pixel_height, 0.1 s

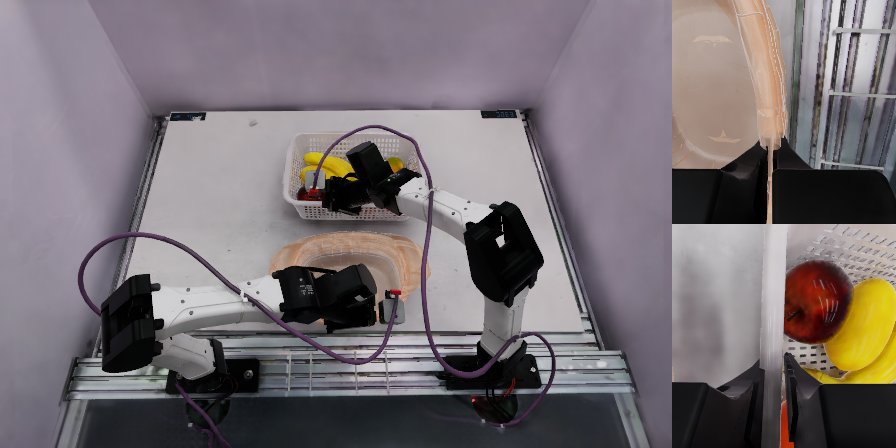R -30 845 540, -74 64 20, 1 -29 96, 11. L 13 856 271, 48 87 14, 3 14 -99, 4. Camera 959, -2 86 50, 100 2 0

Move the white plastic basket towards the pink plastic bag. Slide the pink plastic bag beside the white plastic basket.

R327212098497493503489 L352316105500501499496
